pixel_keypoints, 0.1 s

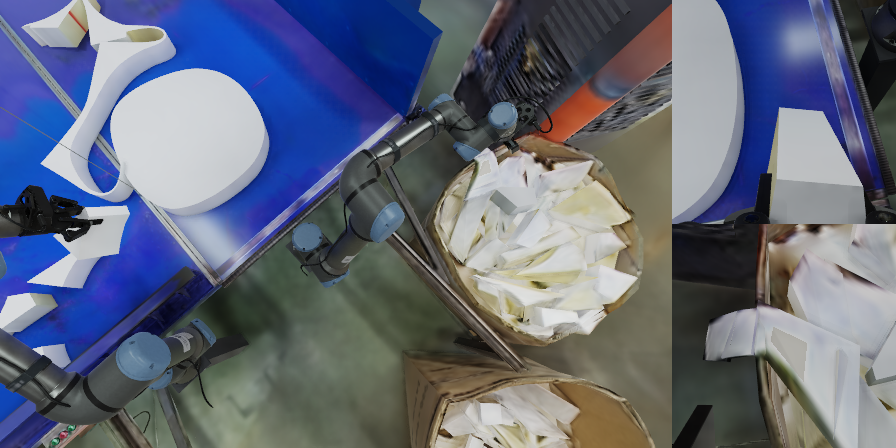R 620 -319 1249, 45 -2 89, 47 85 -22, 87. L -677 -22 950, 47 -9 88, 54 81 -21, 31. Camera 1481, 0 -25 -97

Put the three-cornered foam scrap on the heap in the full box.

R640323475630317478653351478 L209494500263493503260485496
